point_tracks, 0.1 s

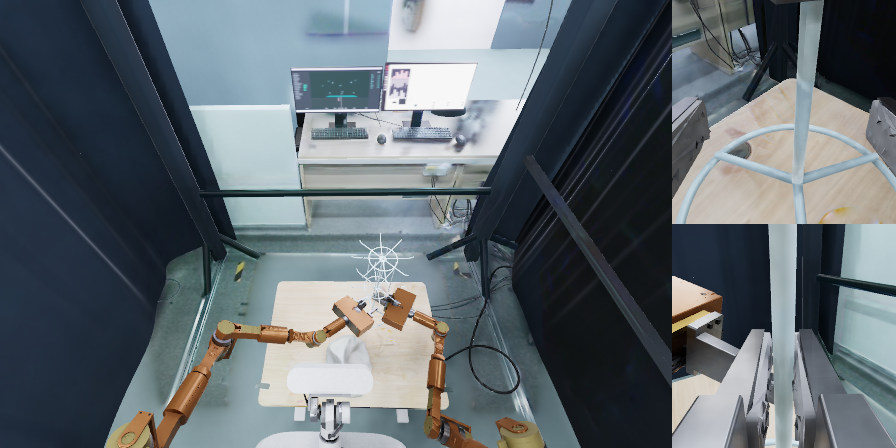R 163 305 1290, -87 -34 36, 49 -62 61, 6. L 146 341 1315, 72 -26 65, 66 55 -52, 55. Camera 1450, -2 -68 -73
0: (402.3, 309.6, 1.247)
1: (373.8, 299.4, 1.282)
2: (376.4, 294.6, 1.297)
10: (350.8, 316.7, 1.237)
11: (376.6, 310.1, 1.295)
12: (364.0, 298.1, 1.334)

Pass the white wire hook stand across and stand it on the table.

0: (402.3, 309.6, 1.247)
1: (374.1, 298.8, 1.284)
2: (376.1, 295.2, 1.296)
10: (351.4, 316.0, 1.241)
11: (377.1, 309.6, 1.298)
12: (364.6, 297.6, 1.337)
